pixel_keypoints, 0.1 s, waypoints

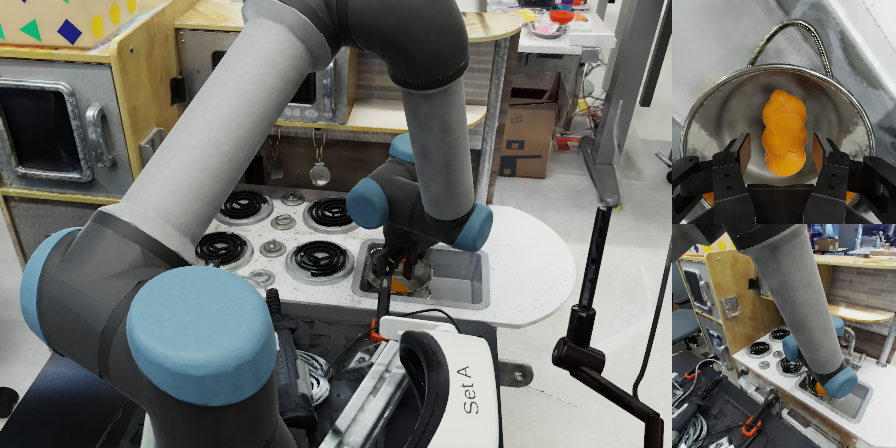R 119 105 1278, -4 80 59, -77 36 -53, 50. Camera 786, 0 -83 -56

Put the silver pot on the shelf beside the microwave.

R569484485576549488548571485
